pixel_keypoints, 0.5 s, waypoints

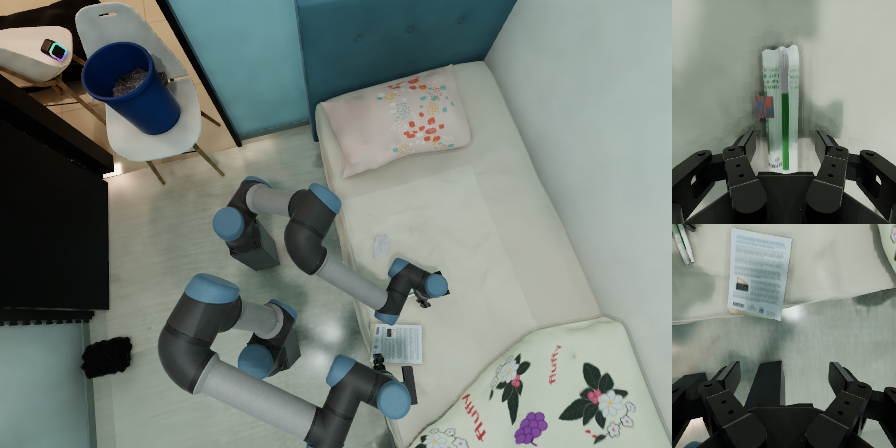R 130 472 1008, 0 27 96, 9 96 -27, 85. L 330 281 1358, -1 27 96, 33 91 -25, 58. Camera 1401, 0 -27 -96

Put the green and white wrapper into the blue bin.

R548741500540700501544760499 L586598507582615506575588506
